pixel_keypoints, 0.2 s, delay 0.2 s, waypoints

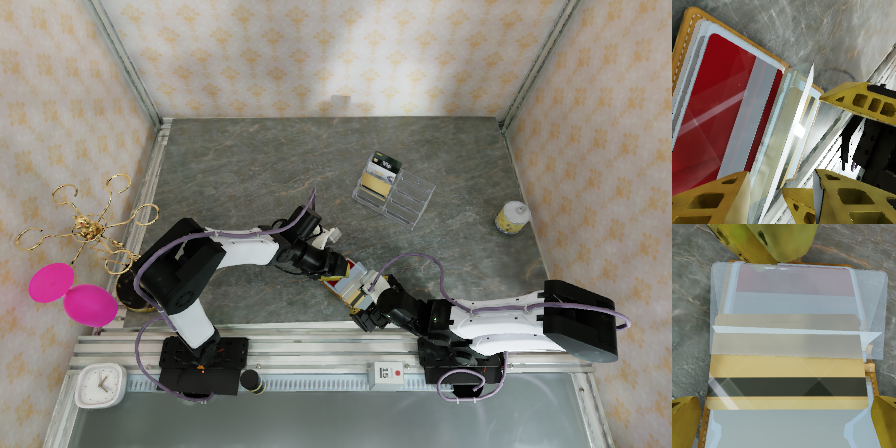R 77 184 976, -54 -14 83, 67 -66 33, 84. L 18 131 973, 74 46 48, 63 -25 -73, 27. Camera 960, 2 -49 -87

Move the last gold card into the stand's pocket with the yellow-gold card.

R562633498516633494539591497 L469551502513578502498584506
